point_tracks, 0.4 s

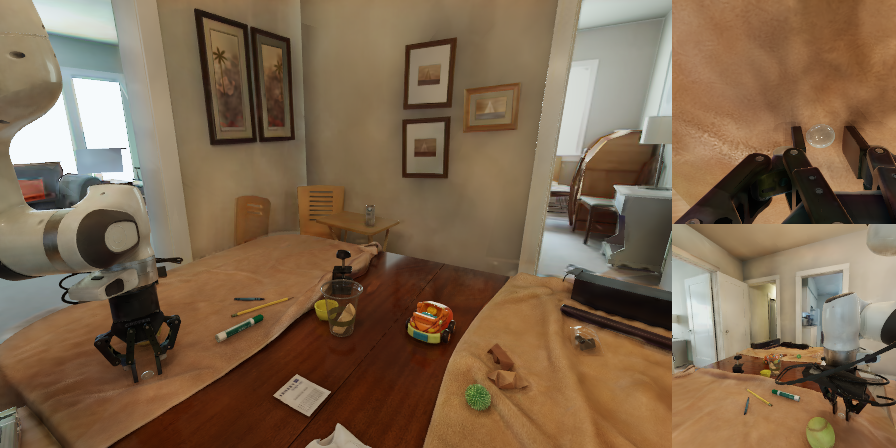R -354 275 613, 8 99 15, 85 -15 50, 34. Camera 445, -1 -96 -27
0: (136.4, 310.2, 0.595)
1: (130.6, 376.2, 0.600)
2: (163.5, 365.4, 0.627)

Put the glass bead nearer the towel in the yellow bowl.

0: (136.2, 310.6, 0.596)
1: (141.0, 373.0, 0.609)
2: (153.3, 369.0, 0.619)
